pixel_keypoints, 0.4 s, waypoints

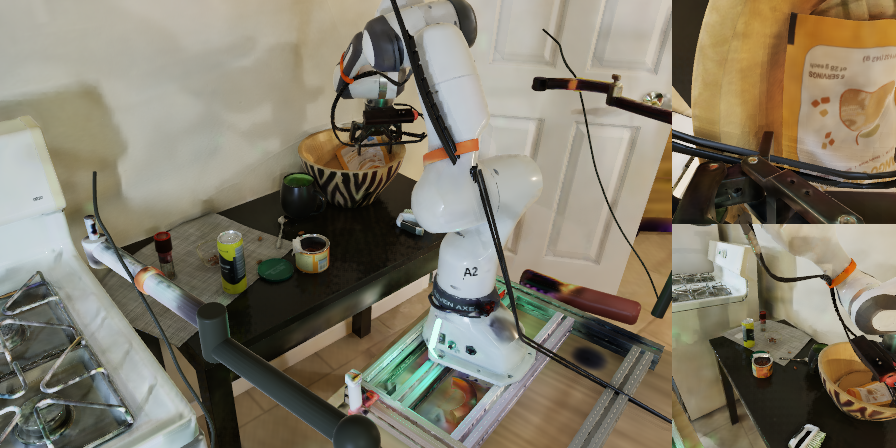R 113 -208 1747, -3 80 60, -99 8 -15, 88. Camera 859, 0 -85 -52

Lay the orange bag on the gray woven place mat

R541345502548400504517399499
